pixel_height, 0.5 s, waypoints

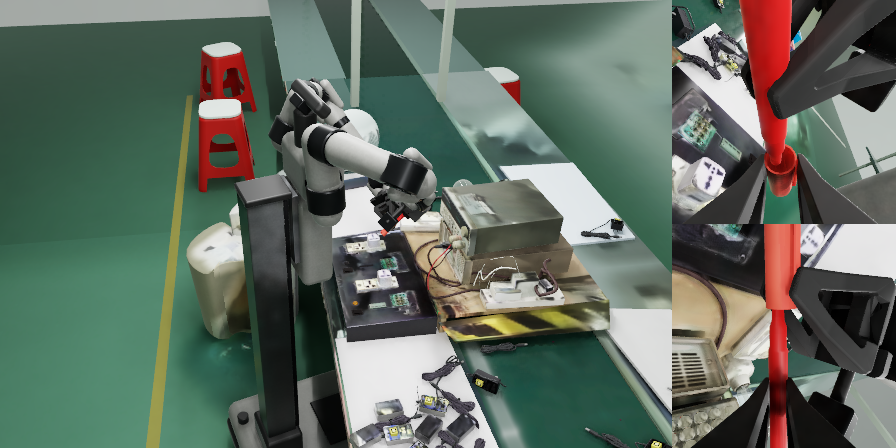R 209 1006 1537, 0 77 64, -68 -47 57, 10. L 161 1045 1526, 5 10 -99, -59 -80 -11, 19. Base. Camera 1277, 0 56 83, 100 0 0

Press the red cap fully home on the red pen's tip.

R404213267499498501490 L391225231500499499481 B500500500
